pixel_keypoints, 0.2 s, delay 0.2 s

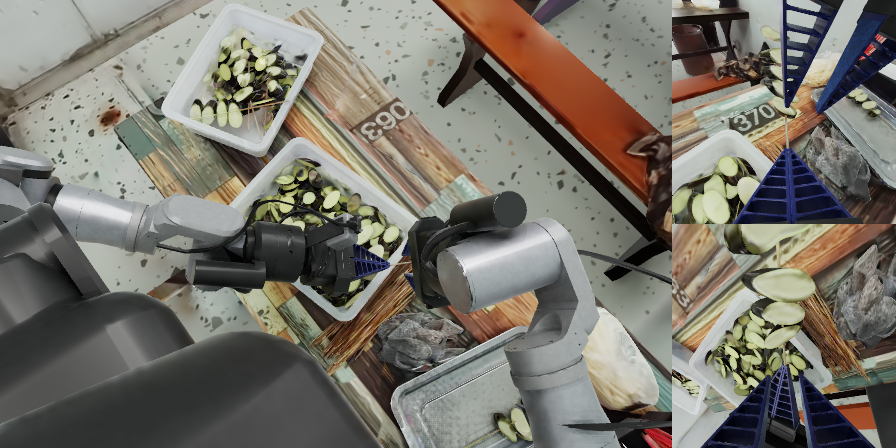R 114 63 746, -13 7 99, 13 99 -5, 30. L 81 68 793, 93 11 36, 7 89 -46, 3. Camera 930, 0 -34 -94

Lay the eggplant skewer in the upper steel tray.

R598562500570534500574586500 L481552463552571464550555462
